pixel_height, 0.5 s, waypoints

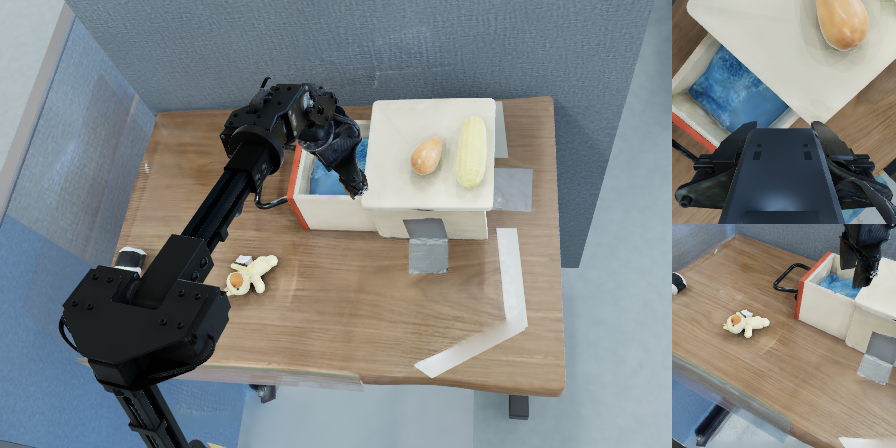R -128 632 392, 13 99 10, 59 1 -81, 45. Camera 767, -19 87 45, 98 21 0

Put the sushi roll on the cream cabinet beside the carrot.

R196220098494434516507
